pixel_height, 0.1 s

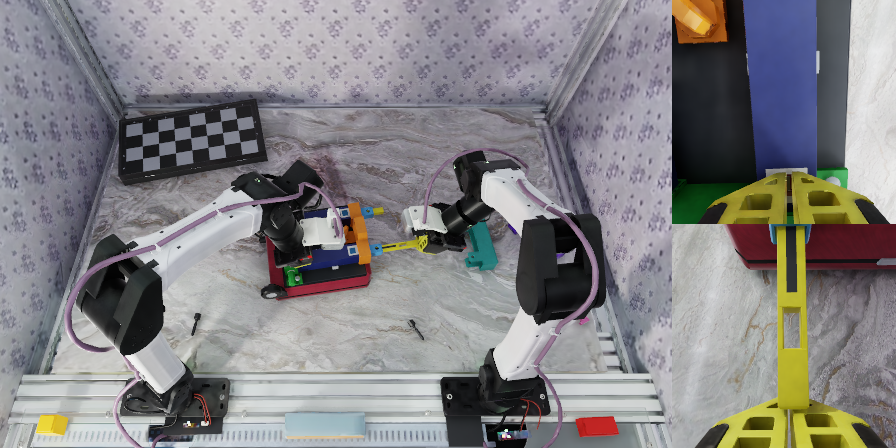R 177 872 458, -54 83 -10, -17 1 99, 0. L -66 836 415, 23 97 5, 16 1 -99, 0. Camera 953, 0 86 50, 100 0 0

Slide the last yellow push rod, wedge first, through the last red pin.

R420245082501501502500 L302258112499500501500
